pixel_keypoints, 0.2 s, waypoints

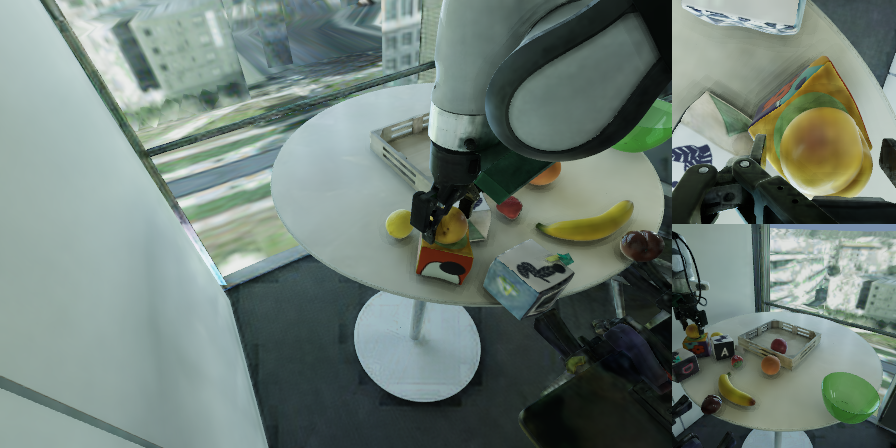R 180 5 525, 12 71 70, -81 48 -35, 82. Camera 496, -12 -71 -70

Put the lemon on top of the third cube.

R626381441636459454589507447
